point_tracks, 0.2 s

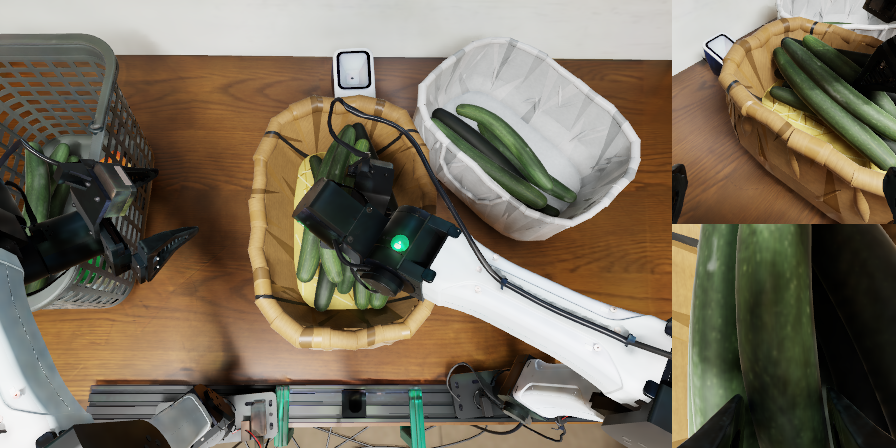R 23 -12 637, -11 -25 96, 97 16 15, 37. L -217 -25 518, 71 -39 58, 61 75 -26, 96. Camera 789, 2 -33 -94
0: (364.1, 238.2, 0.521)
1: (333.1, 213.3, 0.632)
2: (368.3, 219.4, 0.641)
10: (62.6, 243.4, 0.447)
11: (190.3, 239.1, 0.503)
12: (144.3, 172.2, 0.532)

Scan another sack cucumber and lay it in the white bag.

0: (366.6, 240.2, 0.530)
1: (348.0, 219.3, 0.645)
2: (360.2, 221.3, 0.648)
10: (62.7, 243.5, 0.447)
11: (190.3, 239.0, 0.503)
12: (144.2, 172.2, 0.532)
